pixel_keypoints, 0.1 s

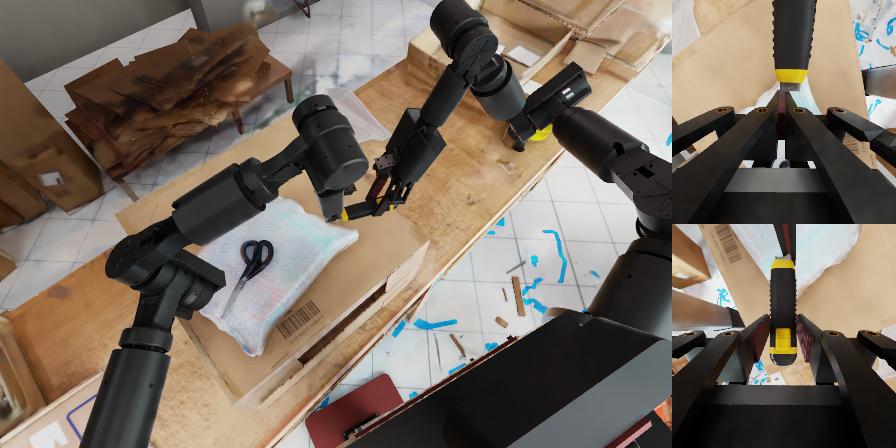R 86 -45 787, -31 57 76, -30 -82 49, 34. L -13 -16 793, 4 33 94, 32 89 -33, 0. Camera 1110, 0 -51 -86

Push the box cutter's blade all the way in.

R564413500543482502535457498 L492455501497494500495482501
